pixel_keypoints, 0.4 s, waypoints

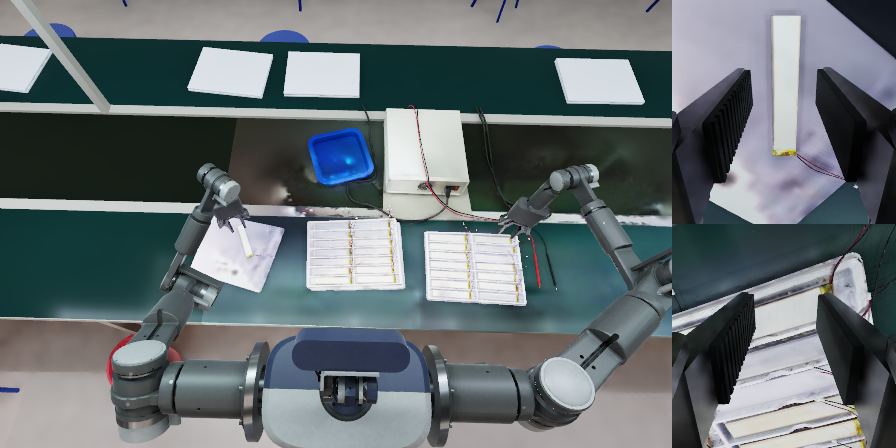R 584 29 1318, -1 43 90, 92 35 -15, 35. L -331 7 1302, 0 41 91, 92 -36 16, 35. Camera 1275, 1 -42 -91

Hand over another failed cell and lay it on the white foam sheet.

R704498496677515497696525496 L393480500411498501394509499
